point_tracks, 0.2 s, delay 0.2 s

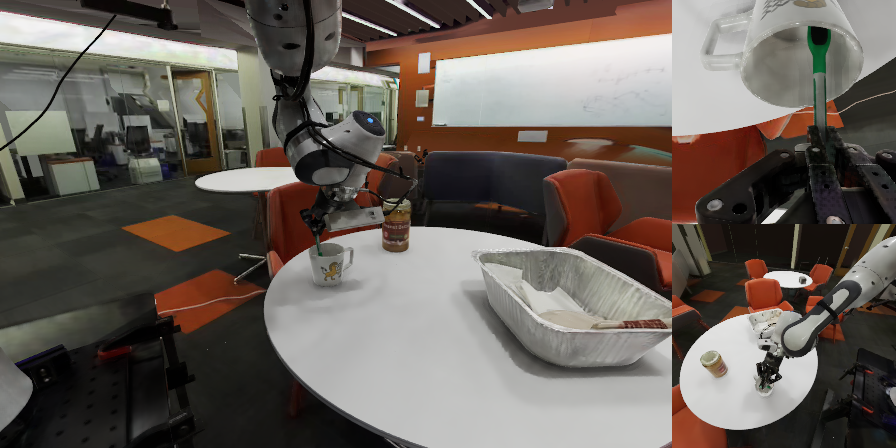R -48 17 840, -32 58 75, -87 14 -47, 9. Camera 422, -3 -95 -32
0: (331.6, 201.0, 0.750)
1: (322.4, 229.7, 0.847)
2: (312.2, 231.4, 0.833)

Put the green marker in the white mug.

0: (333.9, 211.8, 0.767)
1: (323.9, 238.4, 0.864)
2: (317.2, 239.9, 0.855)
